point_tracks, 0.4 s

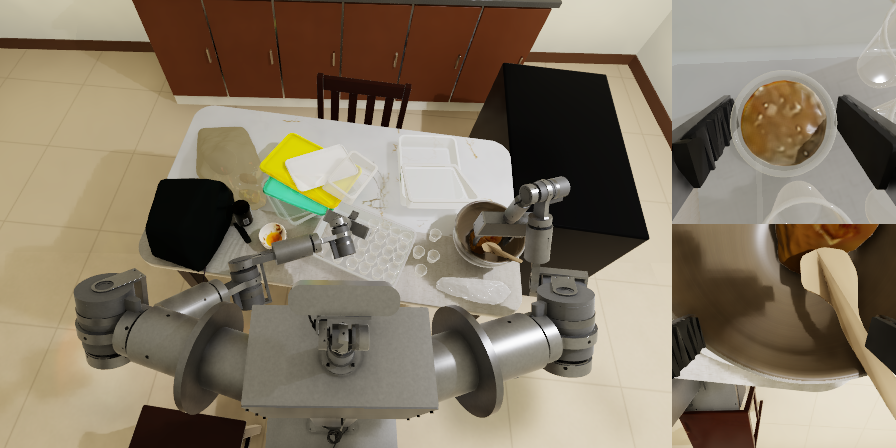R 530 61 1365, -2 48 88, 100 2 1, 96. L 69 7 1544, 21 4 98, 89 41 -21, 61. Camera 1382, 2 -48 -87
0: (503.8, 225.1, 1.260)
1: (473.4, 241.5, 1.364)
2: (507.1, 242.2, 1.365)
10: (348.2, 224.7, 1.427)
11: (363.0, 230.2, 1.536)
12: (344.4, 221.7, 1.552)

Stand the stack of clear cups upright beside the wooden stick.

10: (348.5, 221.3, 1.405)
11: (363.5, 227.2, 1.514)
12: (344.7, 218.5, 1.531)
